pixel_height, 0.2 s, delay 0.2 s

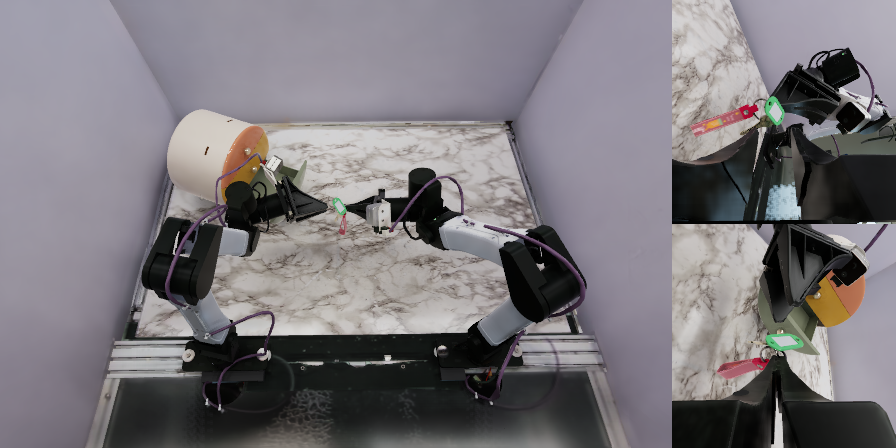R 35 765 482, -99 16 5, -8 -72 69, 2. L -40 758 487, 93 -3 36, 9 -95 -31, 36. Camera 954, 0 87 50, 100 0 0

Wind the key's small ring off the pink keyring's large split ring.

R350208190500500500498 L327201197501499501501
